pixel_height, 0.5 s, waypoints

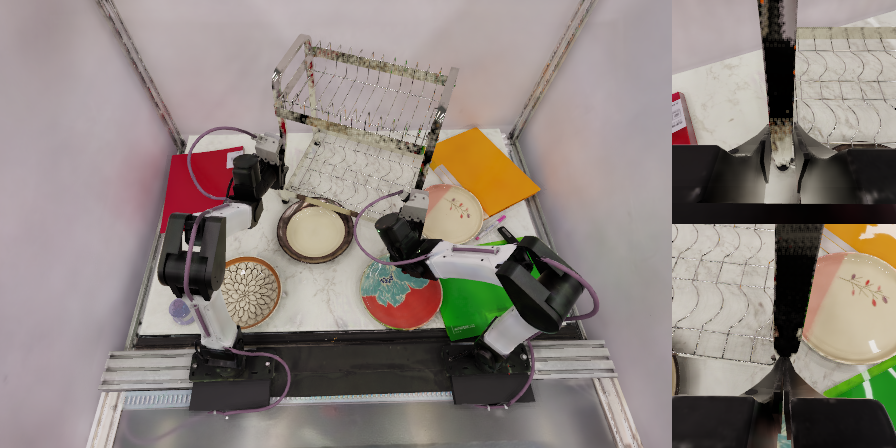R 179 866 525, 24 39 89, 97 -3 -25, 0. L -165 819 688, 34 26 91, 94 1 -35, 20. Camera 970, -1 85 52, 100 1 0

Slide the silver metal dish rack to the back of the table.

R408220114505503501500 L281176124490500503480
